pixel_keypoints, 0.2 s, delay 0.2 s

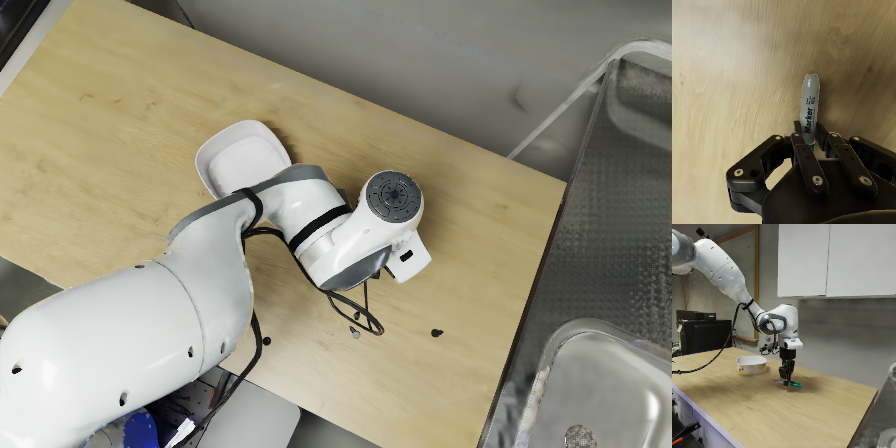R 74 51 841, 1 25 97, 17 -96 24, 21. Camera 868, 0 -25 -97

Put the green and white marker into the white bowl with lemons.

R546506410538538425540522420
